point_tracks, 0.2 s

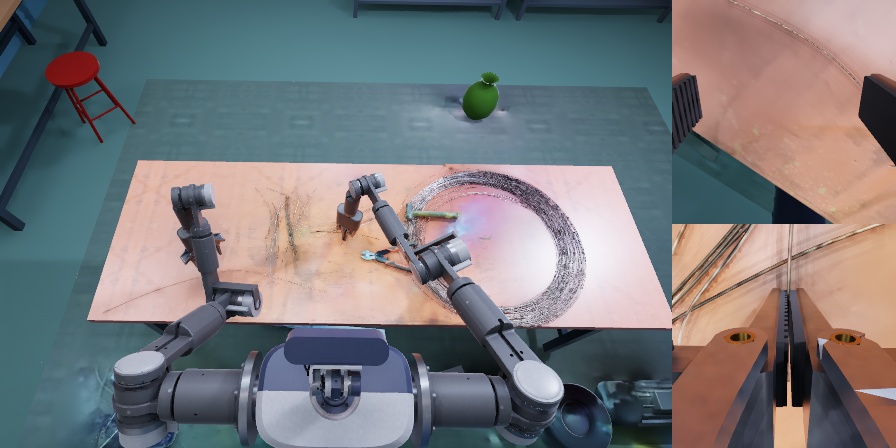R 35 48 1497, -6 46 89, 87 47 -18, 1. L -420 117 1305, -3 56 83, 77 -52 37, 74. Camera 1345, 1 -49 -87
0: (348.3, 221.9, 1.391)
1: (342.9, 235.3, 1.499)
2: (347.8, 238.0, 1.495)
10: (199.0, 240.5, 1.206)
11: (221.1, 251.7, 1.323)
12: (195.7, 267.5, 1.288)

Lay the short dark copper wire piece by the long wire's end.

0: (348.3, 221.4, 1.388)
1: (343.1, 235.0, 1.496)
2: (347.7, 237.5, 1.492)
10: (199.4, 241.2, 1.206)
11: (221.4, 252.4, 1.324)
12: (196.0, 268.2, 1.289)
